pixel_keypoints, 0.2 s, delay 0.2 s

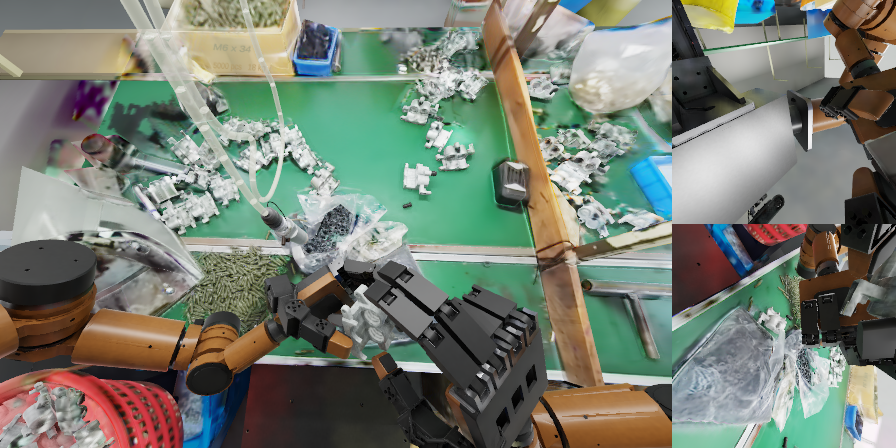R 73 151 340, -71 -13 69, -9 99 10, 106, tips -93 -61 159, -144 -171 146, -121 -194 145, -38 -91 42, -19 -109 35. L 46 151 343, 45 38 -81, 89 -10 45, 52, tips -90 66 155, -122 144 142, -86 151 146, -37 90 42, -18 109 35. Camera 658, -3 -34 -94

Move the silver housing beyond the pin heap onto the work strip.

R625723555541593544532714541t500500500i500500500m500500500r500500500l500500500 L495588500552652497511673503t500500500i500500500m500500500r500500500l500500500
